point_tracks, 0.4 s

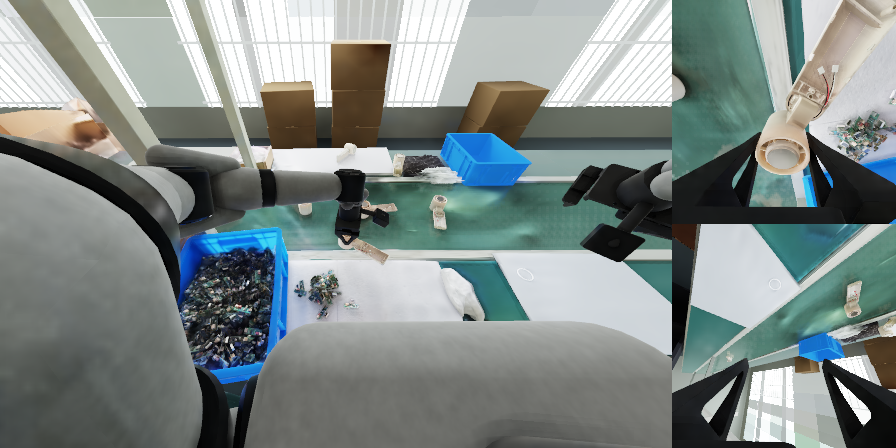R 490 -21 374, 41 26 87, -71 -51 49, 89. L 36 36 626, 0 69 72, -16 71 -69, 52. Base. Camera 553, 0 -69 -72
0: (666.6, 184.7, 0.270)
1: (643.0, 228.1, 0.348)
2: (563.4, 199.7, 0.401)
10: (349.8, 206.1, 0.540)
11: (346.3, 244.6, 0.601)
12: (349.0, 227.0, 0.651)
base: (0.000, 0.000, 0.000)

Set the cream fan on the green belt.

0: (666.5, 184.7, 0.270)
1: (642.9, 228.1, 0.348)
2: (563.3, 199.7, 0.401)
10: (337.9, 199.2, 0.565)
11: (339.0, 236.0, 0.629)
12: (336.3, 221.2, 0.674)
base: (0.000, 0.000, -0.001)
